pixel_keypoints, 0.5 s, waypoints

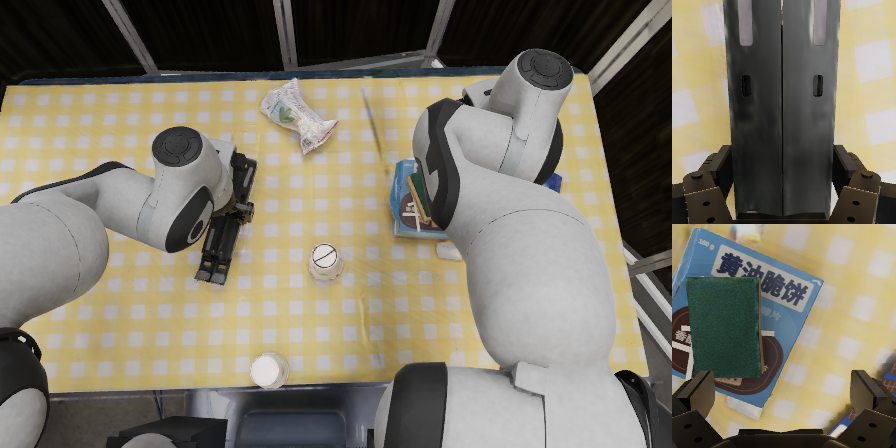R 257 -96 908, 0 29 96, 94 -31 9, 85. L -224 -17 994, -1 28 96, 98 20 -5, 58. Camera 1012, 0 -29 -96

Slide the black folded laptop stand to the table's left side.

R656381500610437500663410500 L374461485398495487380488485
